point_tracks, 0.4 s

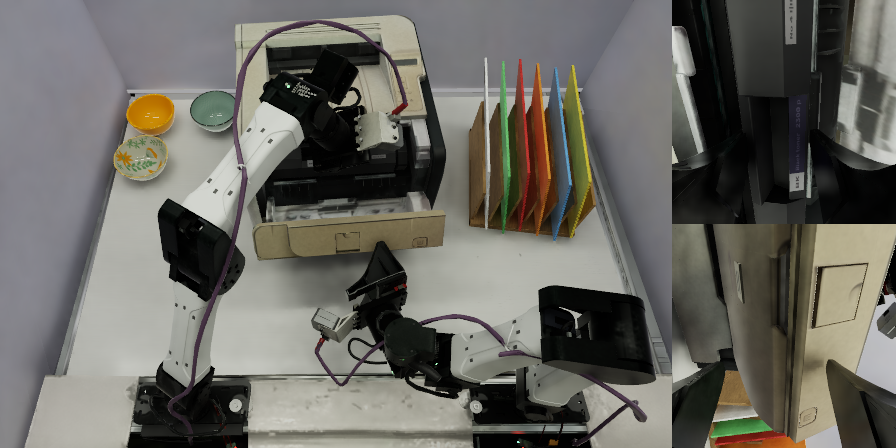R 73 68 880, -39 -76 52, -1 -56 -83, 82. L 2 -129 930, 40 18 90, 7 97 -23, 48. Camera 958, 0 -50 -87
0: (409.3, 321.0, 0.817)
1: (375.7, 276.2, 0.922)
2: (379.1, 247.4, 0.837)
10: (307.9, 132.7, 0.823)
11: (338.4, 172.1, 0.923)
12: (335.8, 138.0, 0.938)

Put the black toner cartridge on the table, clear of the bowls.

0: (414.0, 324.4, 0.833)
1: (384.1, 282.6, 0.944)
2: (382.7, 253.3, 0.863)
10: (305.7, 128.5, 0.802)
11: (337.2, 159.3, 0.906)
12: (335.4, 138.3, 0.914)
